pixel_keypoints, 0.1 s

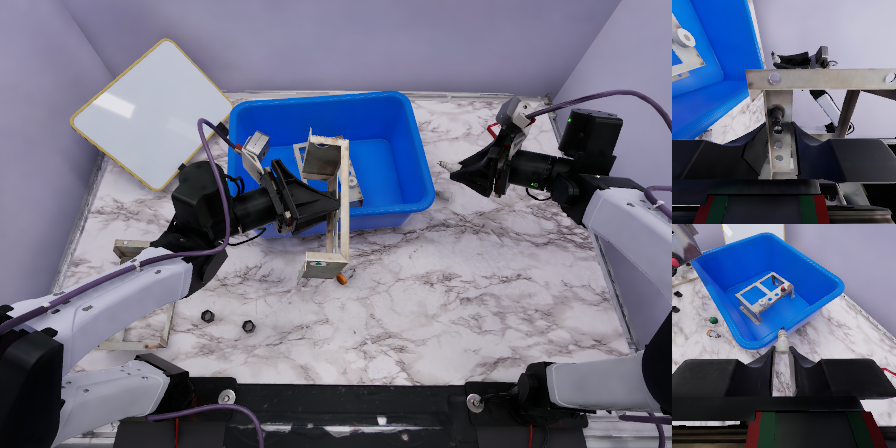R 230 -101 672, -83 -30 48, 51 -77 40, 22. L -12 -29 588, 89 -34 30, 19 -32 -93, 37. Camera 715, 1 -47 -89

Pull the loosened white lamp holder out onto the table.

R701432540632414551636404537 L422511498495470527493477470
